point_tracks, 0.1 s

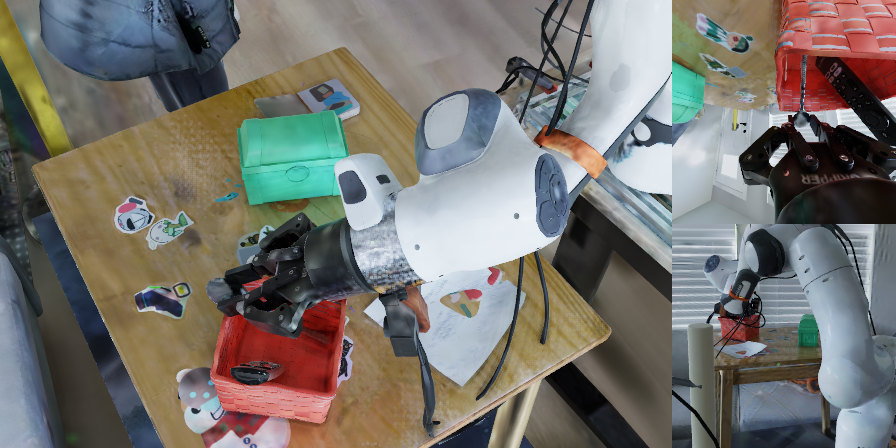R -105 70 804, -82 28 49, -11 77 -62, 34. Camera 783, 1 -62 -78
0: (330.0, 262.4, 0.744)
1: (240.4, 270.6, 0.821)
2: (230.2, 313.7, 0.787)

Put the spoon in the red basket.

0: (327.7, 263.6, 0.744)
1: (239.6, 265.3, 0.825)
2: (226.4, 321.0, 0.782)
